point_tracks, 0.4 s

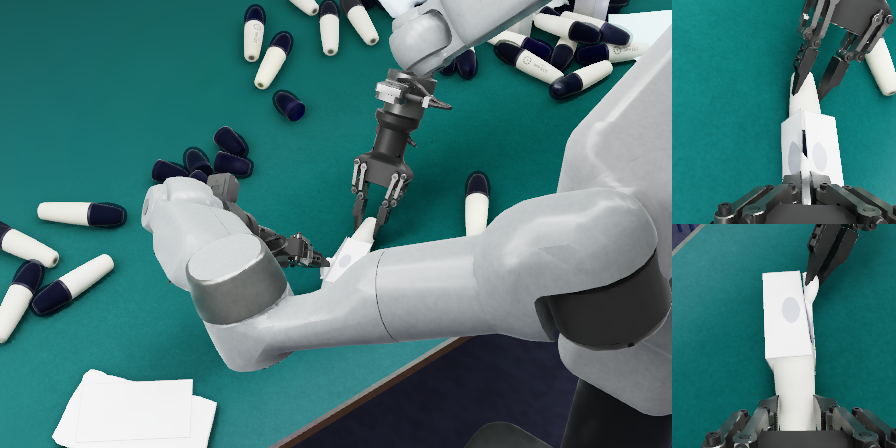R 47 12 1696, -26 94 23, -90 -32 30, 29. L -19 59 1616, 62 22 75, 78 -8 -62, 9. Camera 1262, 0 -69 -73
0: (386.6, 158.0, 1.669)
1: (380.5, 236.8, 1.688)
2: (351.7, 226.8, 1.703)
10: (269.1, 247.1, 1.526)
11: (331.0, 263.3, 1.607)
12: (316.1, 264.4, 1.625)

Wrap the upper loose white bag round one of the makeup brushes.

0: (386.6, 158.0, 1.669)
1: (372.0, 233.8, 1.693)
2: (360.2, 229.8, 1.699)
10: (268.2, 246.5, 1.526)
11: (327.7, 262.7, 1.610)
12: (317.2, 263.5, 1.622)
